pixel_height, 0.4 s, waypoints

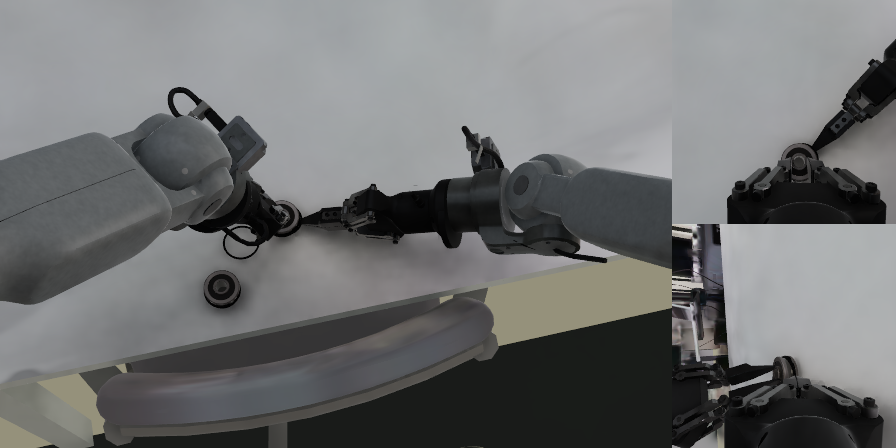R -36 1080 419, -90 42 9, 42 91 -4, 1. L -68 1061 421, 28 93 25, 68 -1 -73, 19. Camera 1093, 0 93 36, 100 0 0

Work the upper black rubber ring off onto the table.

R307218023500500500499 L279217029499500501488
